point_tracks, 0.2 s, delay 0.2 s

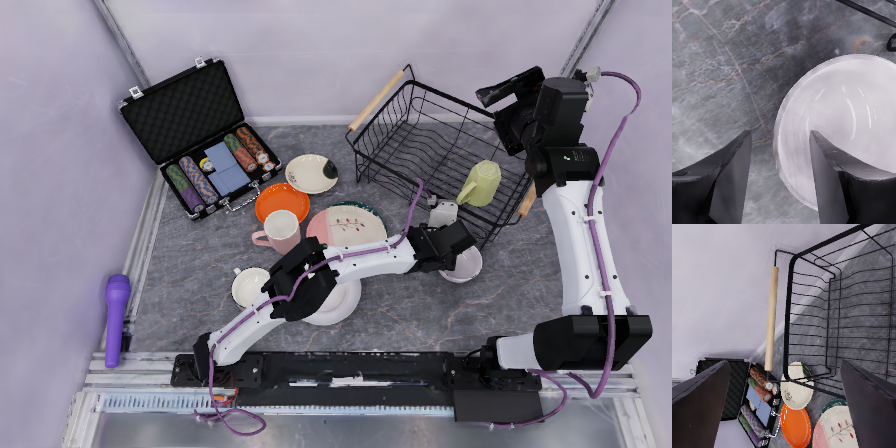R 304 -223 785, 2 -63 77, 58 64 51, 84. L 253 78 1005, 34 -12 93, 94 14 -32, 40. Camera 969, -3 -49 -87
0: (513.1, 137.9, 0.692)
1: (482.9, 87.0, 0.759)
2: (503.4, 129.1, 0.811)
10: (432.5, 266.0, 0.893)
11: (450.6, 257.6, 0.995)
12: (425.9, 253.7, 1.014)

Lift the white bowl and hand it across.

0: (513.1, 138.0, 0.692)
1: (482.8, 87.0, 0.759)
2: (503.5, 129.5, 0.812)
10: (432.1, 263.4, 0.896)
11: (450.4, 255.0, 0.998)
12: (425.7, 251.4, 1.017)
